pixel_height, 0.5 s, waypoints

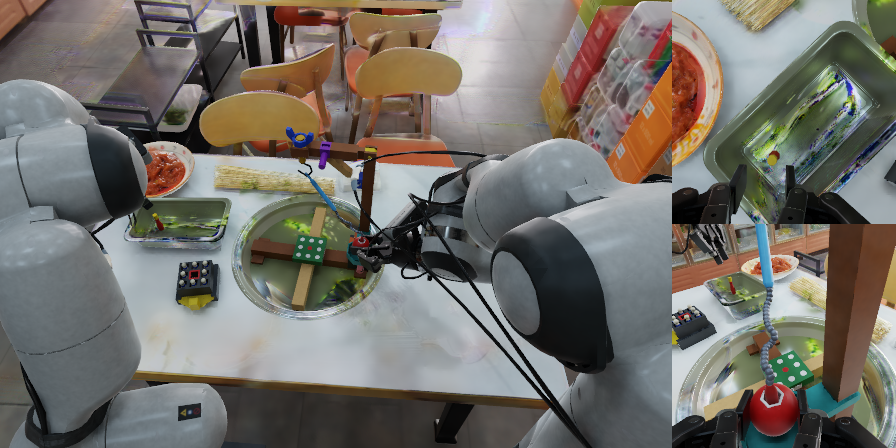R 56 808 596, -72 50 48, 60 9 80, 40. L -487 825 749, 18 96 19, 66 2 -75, 37. Camera 952, 0 78 63, 100 0 0

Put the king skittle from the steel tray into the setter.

R361245146500500500461 L144201126500500499501
